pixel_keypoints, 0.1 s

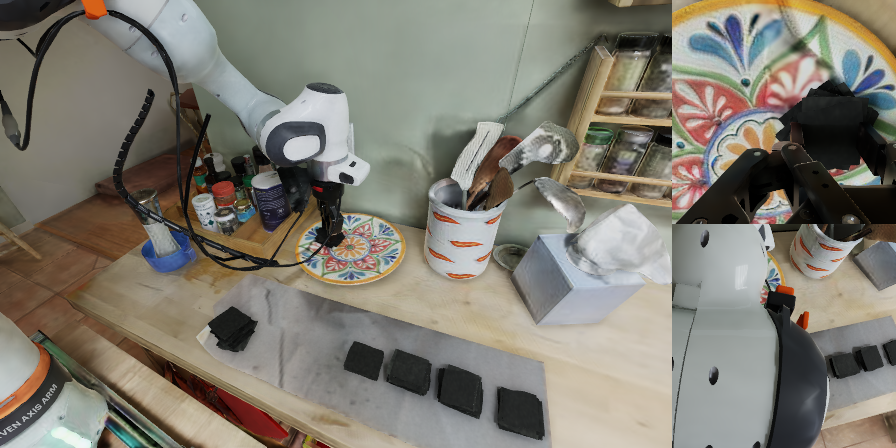R -17 17 813, 0 77 64, -31 -61 73, 45. Camera 524, -7 -81 -58

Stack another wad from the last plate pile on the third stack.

R490436477495509483489489475
